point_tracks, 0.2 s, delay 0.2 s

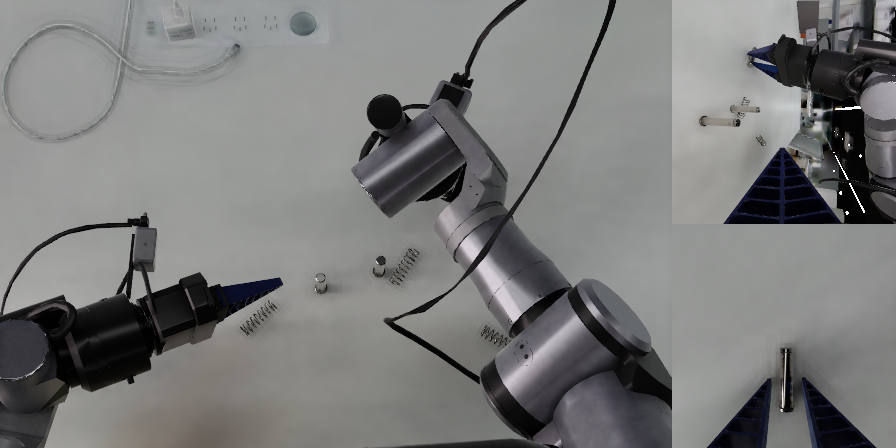R 122 -65 1182, 15 -6 99, 91 39 -12, 33. L -71 66 1014, 88 -35 33, 21 -34 -92, 0. Camera 1125, 0 -29 -96
0: (423.5, 175.0, 1.064)
1: (410.3, 166.9, 1.185)
2: (447.2, 182.3, 1.179)
10: (173.8, 324.3, 0.975)
11: (274.4, 280.3, 1.005)
12: (271.9, 285.4, 1.024)

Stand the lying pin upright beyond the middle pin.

0: (424.4, 175.0, 1.064)
1: (412.7, 167.7, 1.185)
2: (446.0, 181.8, 1.180)
